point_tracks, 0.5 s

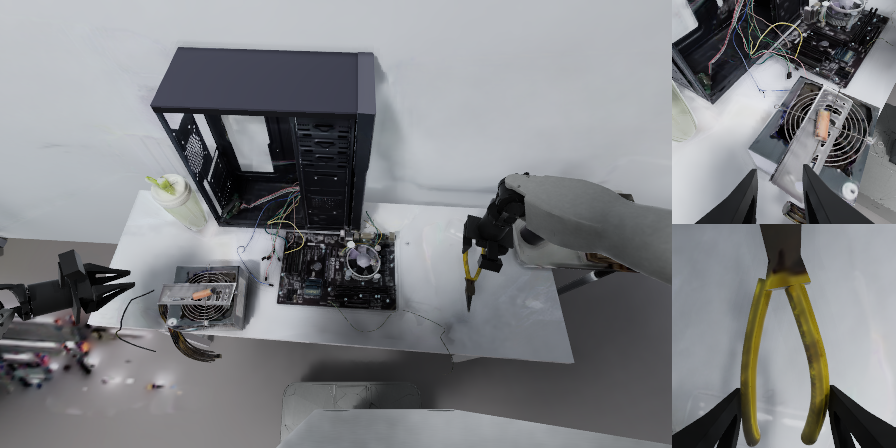R 349 69 829, -4 61 79, -96 -25 14, 53. L -423 113 668, 70 -13 70, 52 76 -37, 28. Base. Head 0 64. Camera 864, 0 -45 -89
0: (495.8, 222.2, 0.734)
1: (490.5, 255.4, 0.824)
2: (460.9, 247.9, 0.834)
10: (48.0, 297.1, 0.584)
11: (129.4, 289.9, 0.659)
12: (122.6, 270.2, 0.677)
base: (0.000, 0.000, 0.000)
head: (0.000, 1.111)

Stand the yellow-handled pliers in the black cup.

0: (526.6, 199.6, 0.626)
1: (508.6, 228.3, 0.731)
2: (493.6, 223.6, 0.738)
10: (48.0, 297.1, 0.584)
11: (129.5, 290.1, 0.659)
12: (122.5, 270.0, 0.677)
